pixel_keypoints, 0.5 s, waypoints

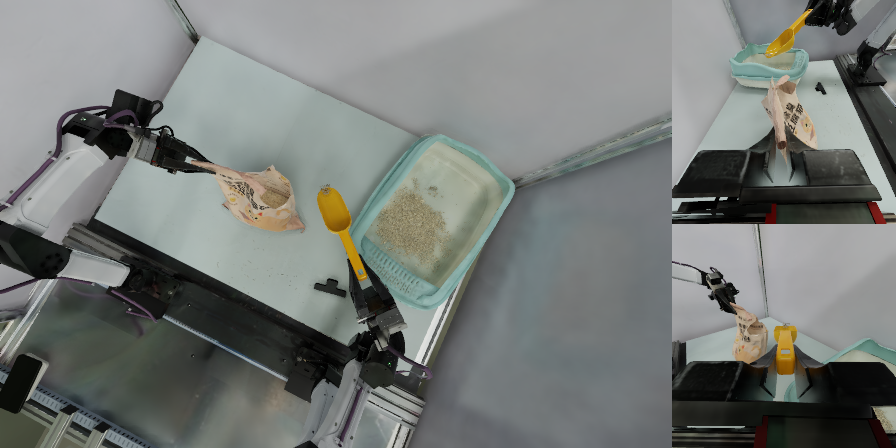R 43 83 598, -36 -91 -20, 93 -38 3, 21. L -297 -133 670, 94 33 4, -33 94 2, 12. Camera 907, 1 -11 -99

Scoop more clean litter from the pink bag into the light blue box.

R550638545552565539561566537 L332365517380393513382382520
